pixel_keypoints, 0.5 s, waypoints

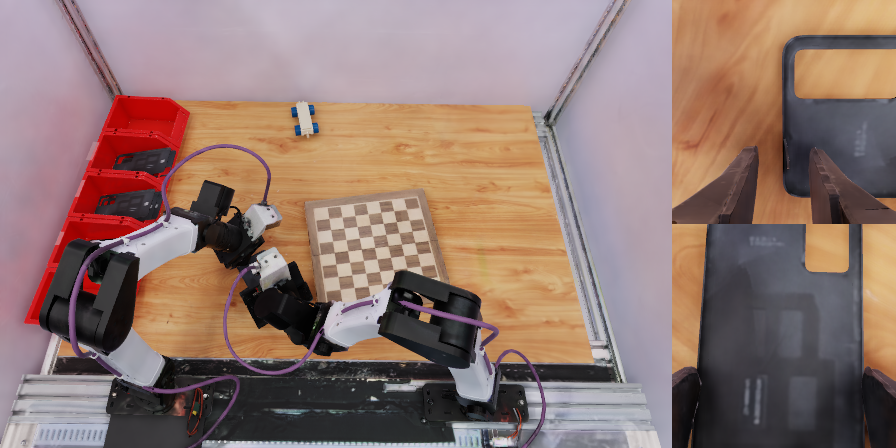R -138 148 1031, -48 -39 79, 84 -47 27, 76. L -205 72 1068, 41 20 89, 52 75 -41, 23. Camera 992, 1 -49 -87

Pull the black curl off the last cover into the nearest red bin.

R465655516427628522461596516 L375534500411552505408542496
